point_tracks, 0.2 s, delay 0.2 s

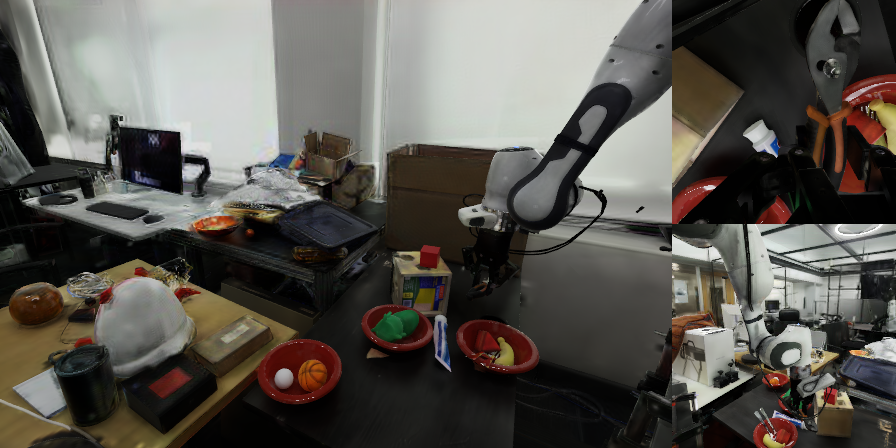R 368 158 845, -3 92 40, 62 33 -72, 33. Camera 586, 0 -94 -35
0: (492.9, 244.2, 0.798)
1: (472.9, 282.1, 0.864)
2: (492.4, 291.8, 0.827)

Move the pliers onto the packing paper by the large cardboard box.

0: (498.2, 230.4, 0.916)
1: (482.4, 266.3, 0.973)
2: (489.4, 269.4, 0.960)
